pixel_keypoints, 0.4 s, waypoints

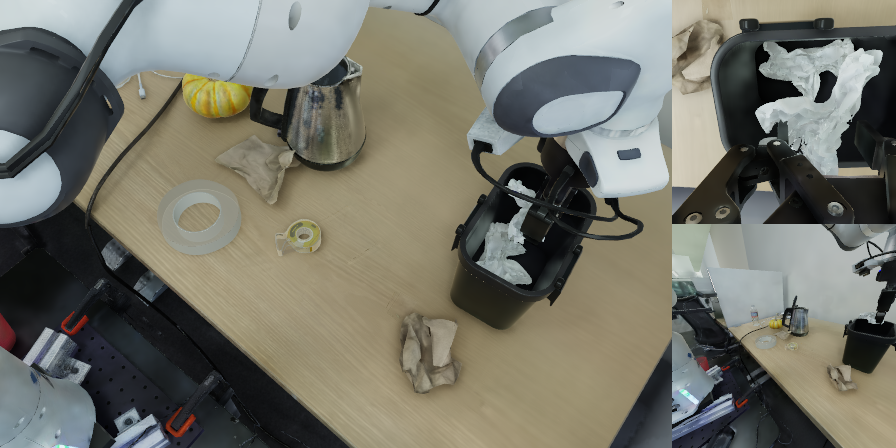R 258 -6 714, 1 52 86, 60 -69 41, 57. Camera 805, 0 -51 -86

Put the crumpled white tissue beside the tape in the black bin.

R648333517631468509637395518
